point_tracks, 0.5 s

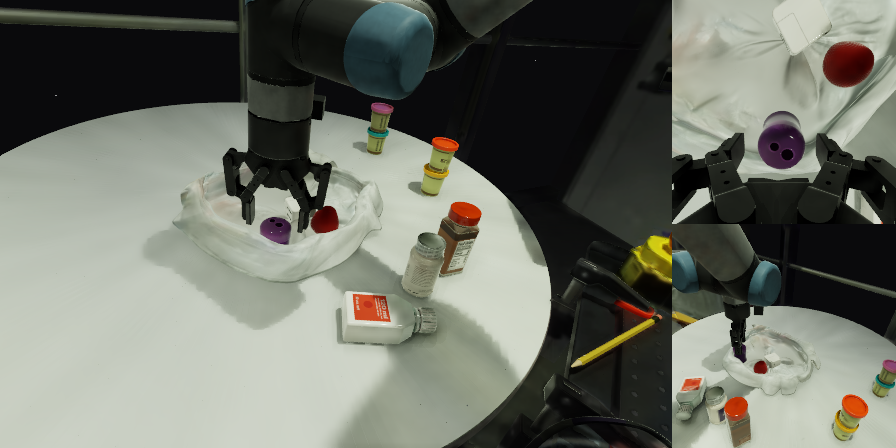R -84 -8 548, -12 81 57, 99 16 -1, 64. Camera 383, 12 -81 -57
0: (279.2, 138.1, 0.479)
1: (246.6, 213.6, 0.549)
2: (305.3, 222.9, 0.548)

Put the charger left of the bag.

0: (279.8, 139.2, 0.483)
1: (267.3, 217.6, 0.551)
2: (286.2, 220.6, 0.550)
